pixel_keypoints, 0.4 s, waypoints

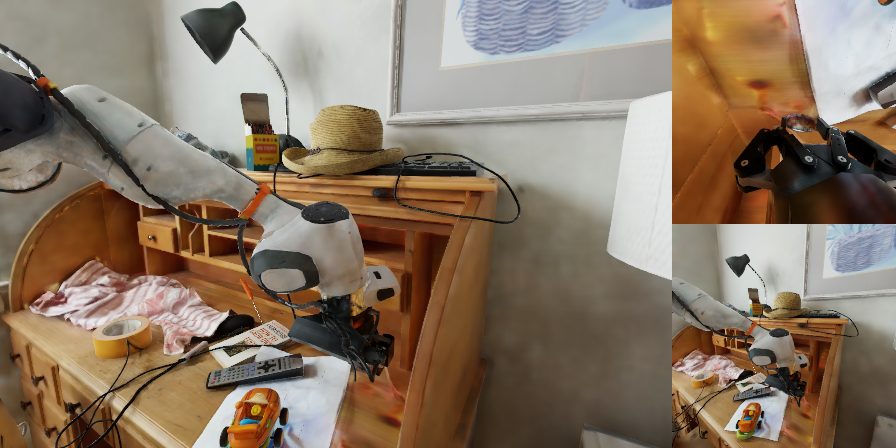R 57 274 647, 21 85 48, -82 -11 56, 59. Camera 454, 0 -98 -20

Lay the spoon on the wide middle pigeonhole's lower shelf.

R474636244506720291487706265
